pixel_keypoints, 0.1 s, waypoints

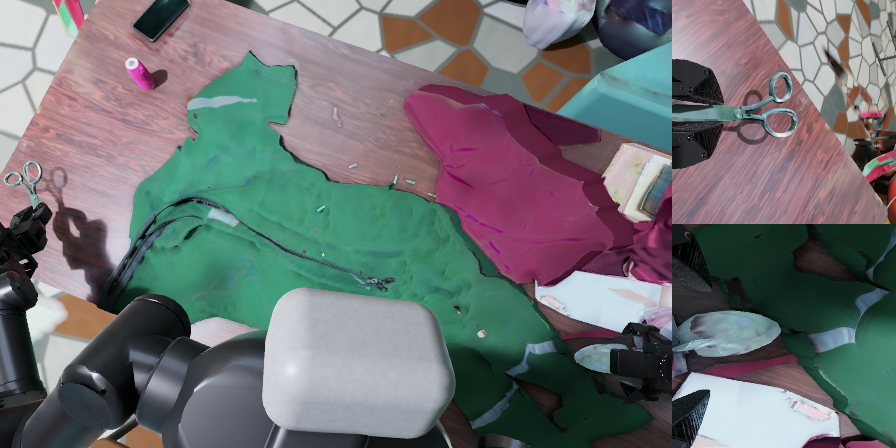R 607 285 1051, -2 15 99, 12 -98 15, 92. L -688 -37 1133, -25 -52 82, 94 -34 7, 16. Camera 1185, 0 -18 -98

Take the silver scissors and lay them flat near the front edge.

R829721492791753490791672494 L189518500207474500199479500
